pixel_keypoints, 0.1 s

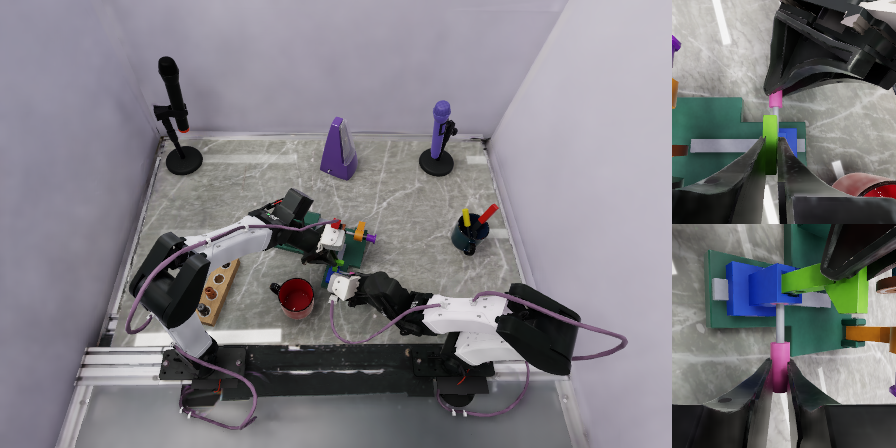R 54 141 980, -60 -26 76, 22 -96 -16, 14. L -2 92 941, 82 45 35, -25 83 -49, 11. Camera 978, 3 -51 -86

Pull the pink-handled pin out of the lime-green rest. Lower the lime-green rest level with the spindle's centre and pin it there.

R552608500519585499521574502 L459525508498562511500552505
